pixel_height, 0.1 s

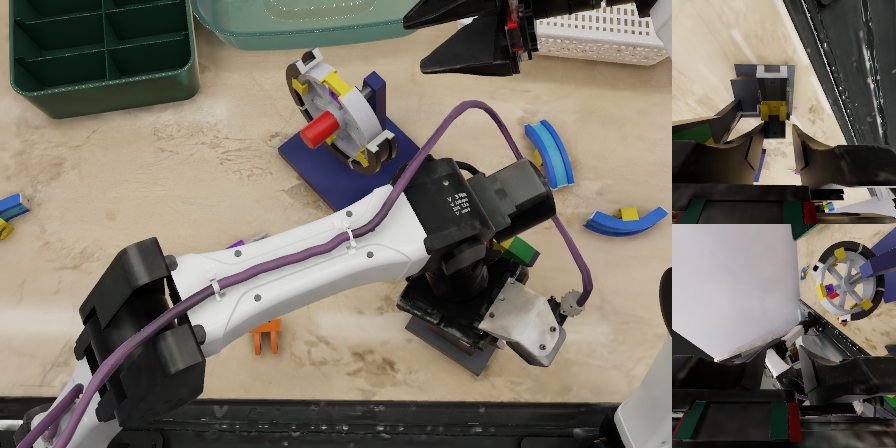R 74 512 353, -94 35 4, 34 93 -17, 54. L 113 753 174, 29 93 -23, -56 -3 -83, 42. Camera 848, -1 94 33, 100 1 0

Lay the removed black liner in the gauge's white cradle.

R427036335500500500501 L441301110498500502499
